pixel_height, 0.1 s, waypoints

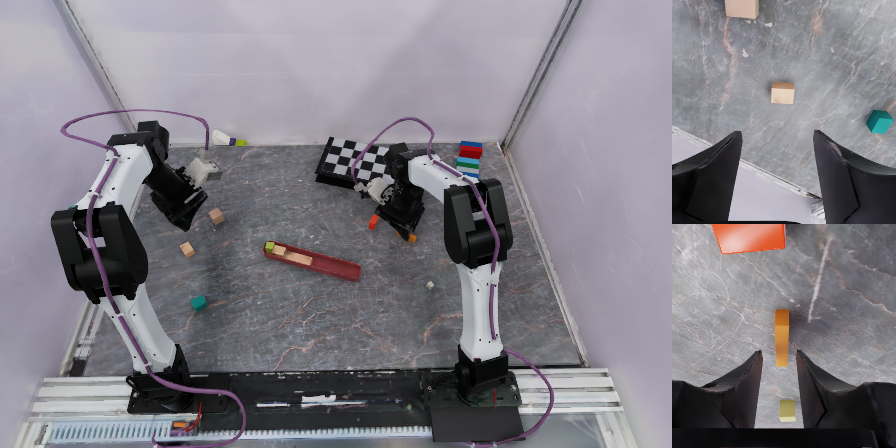R 187 876 585, -6 100 3, 55 0 83, 30. L -369 777 558, 18 97 17, 65 1 -76, 59. Camera 906, 0 82 57, 100 0 0

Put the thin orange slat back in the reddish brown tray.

R405231027502501501499 L182217130500501500501
